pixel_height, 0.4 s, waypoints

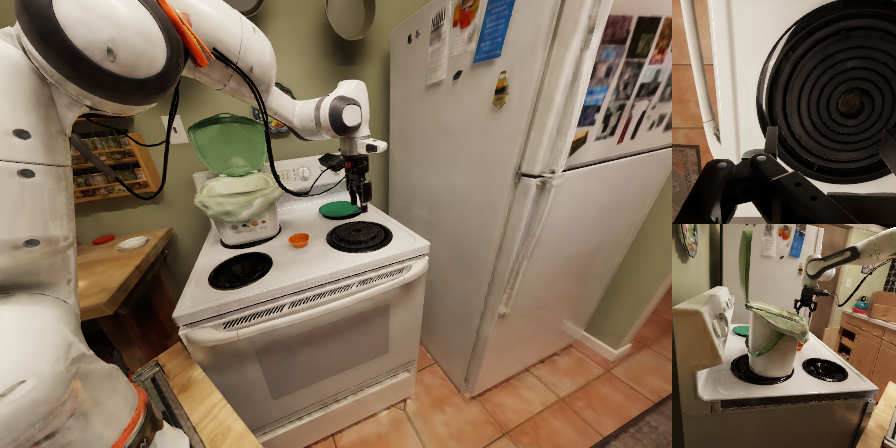R 50 258 666, 0 100 0, -32 0 95, 76. Camera 394, -4 42 91, 100 9 0

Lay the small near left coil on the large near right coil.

R359208133500500500499
